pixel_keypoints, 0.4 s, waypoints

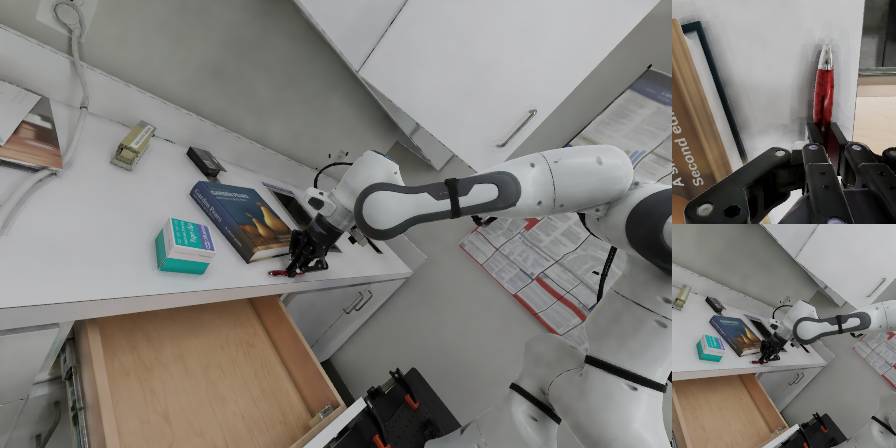R -108 115 663, -61 74 29, 56 66 -51, 11. Camera 356, 60 -74 -29

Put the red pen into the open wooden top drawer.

R506514410471567412476576419
